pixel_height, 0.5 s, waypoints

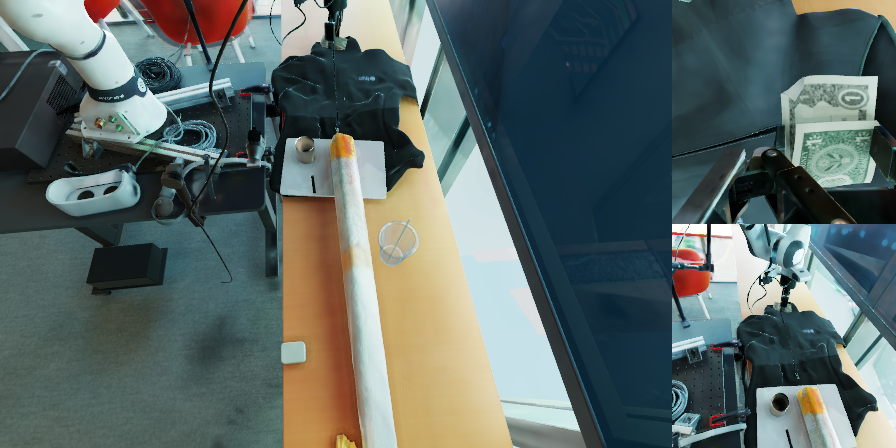R -7 668 1041, -4 100 -1, 25 2 97, 62. Camera 763, 0 89 45, 100 0 0

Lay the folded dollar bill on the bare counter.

R333019084501463496460
